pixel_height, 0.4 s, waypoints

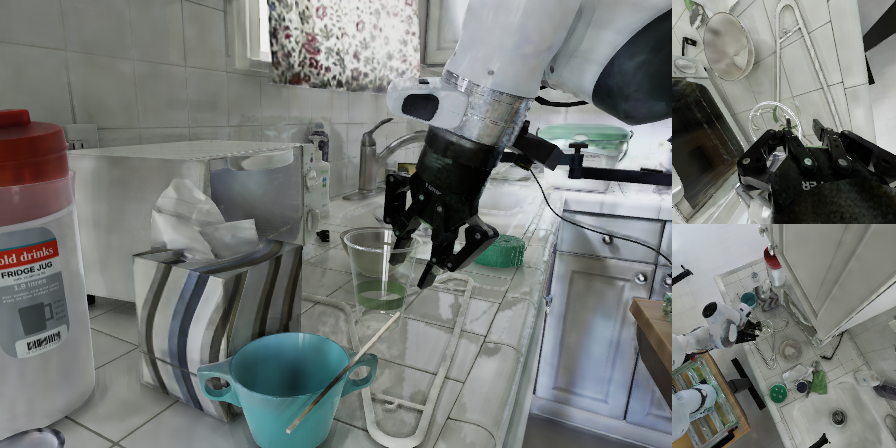R 92 171 491, -23 94 27, 62 35 -70, 39. Camera 257, 0 24 97, 100 -2 0

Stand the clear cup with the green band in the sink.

R407274077499500500501
